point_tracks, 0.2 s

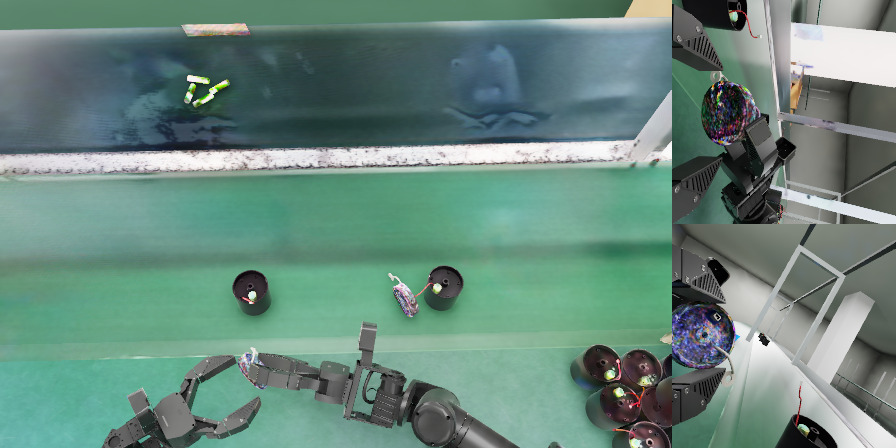R -150 260 1078, -98 -20 6, 6 0 100, 73. L -159 284 1081, 83 -45 34, 56 63 -54, 93. Camera 1210, 0 -48 -88
0: (318.2, 379.0, 1.071)
1: (249.7, 371.3, 1.032)
2: (259.5, 359.2, 1.124)
10: (191.1, 413.3, 1.040)
11: (265.2, 401.2, 1.050)
12: (235.9, 354.4, 1.111)

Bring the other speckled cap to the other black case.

0: (318.3, 379.0, 1.071)
1: (250.5, 370.4, 1.038)
2: (259.0, 360.0, 1.118)
10: (193.0, 411.3, 1.041)
11: (267.2, 399.9, 1.050)
12: (238.0, 352.6, 1.112)
